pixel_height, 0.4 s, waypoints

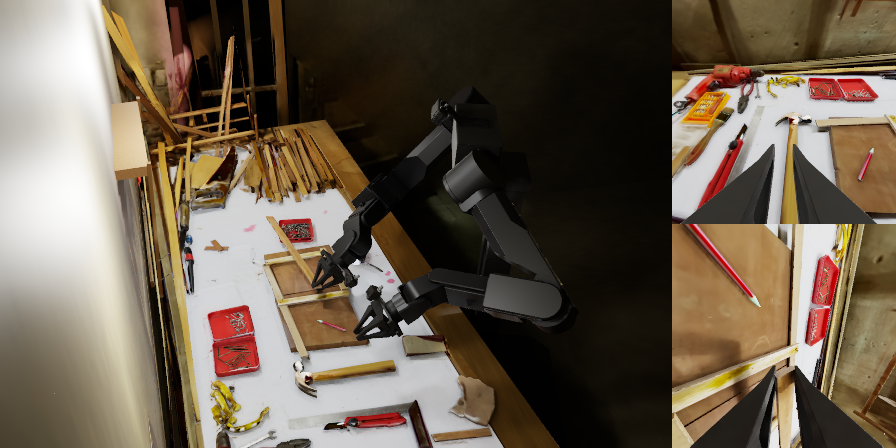R -52 1134 1351, -67 69 -29, -64 -73 -25, 20. L 58 1067 1090, -83 50 -24, -29 -1 96, 19. Camera 1228, 0 56 83, 100 0 0

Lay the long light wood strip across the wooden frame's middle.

R319299048503500499480 L360334161500500500501
